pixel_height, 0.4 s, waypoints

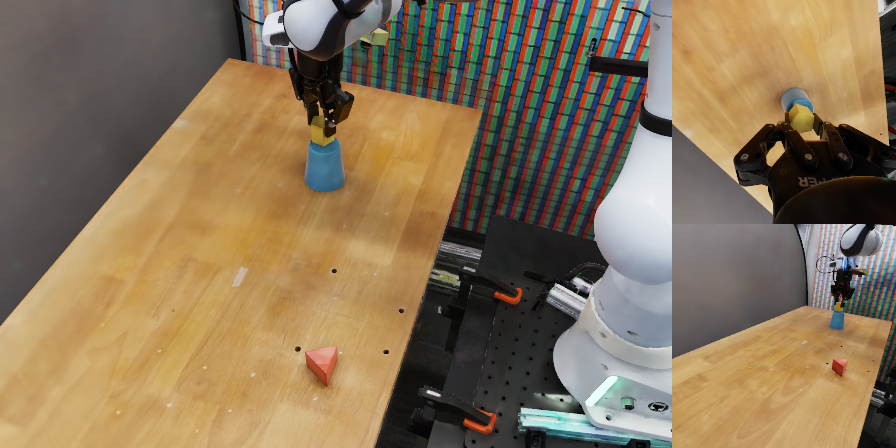R -25 697 891, 1 100 0, 68 0 -73, 38. Camera 822, 0 73 68, 100 0 0

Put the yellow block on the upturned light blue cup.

R323124130499501500462
